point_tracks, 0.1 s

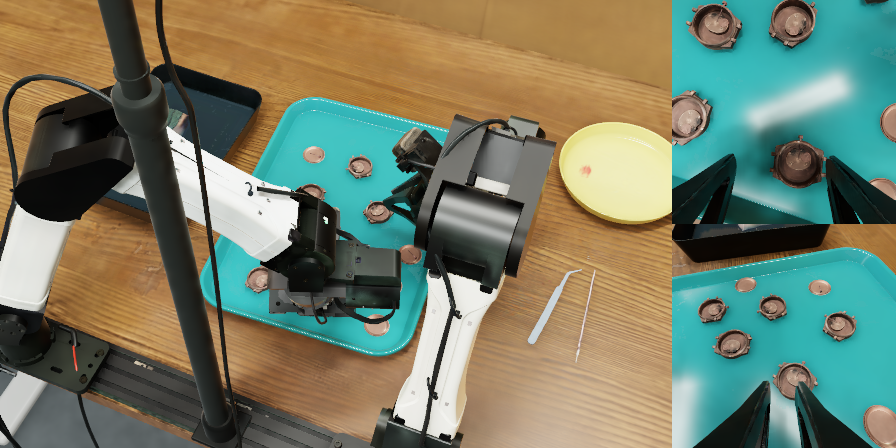R 80 -32 1177, -70 -2 71, 54 -67 52, 14. L -26 84 1125, 1 13 99, 100 3 -2, 58. Camera 999, 0 -59 -81
0: (468.2, 199.8, 1.092)
1: (389.2, 208.5, 1.169)
2: (401.9, 192.0, 1.186)
10: (311.7, 284.0, 1.005)
11: (346.1, 290.3, 1.124)
12: (285.2, 288.6, 1.125)

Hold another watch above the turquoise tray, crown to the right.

0: (468.3, 199.7, 1.092)
1: (389.1, 208.5, 1.168)
2: (402.0, 191.7, 1.186)
10: (312.7, 292.2, 1.006)
11: (350.3, 291.5, 1.124)
12: (289.7, 285.3, 1.128)
